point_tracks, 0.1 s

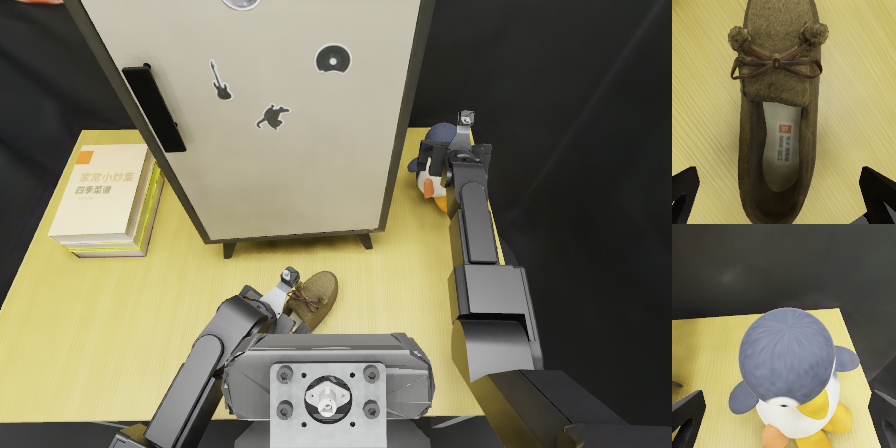R 251 -168 879, 8 -49 87, 100 8 -4, 99. L -111 191 765, 20 25 95, 82 49 -30, 99. Camera 886, 1 -52 -85
0: (459.3, 168.6, 0.775)
1: (421.9, 146.8, 0.882)
2: (475.7, 150.6, 0.877)
10: (254.5, 321.4, 0.651)
11: (303.4, 339.9, 0.747)
12: (255.7, 305.4, 0.783)

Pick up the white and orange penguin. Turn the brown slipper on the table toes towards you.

0: (458.4, 162.1, 0.789)
1: (421.1, 145.1, 0.899)
2: (473.8, 148.8, 0.894)
10: (257.6, 320.5, 0.672)
11: (304.8, 339.4, 0.768)
12: (258.6, 304.8, 0.804)
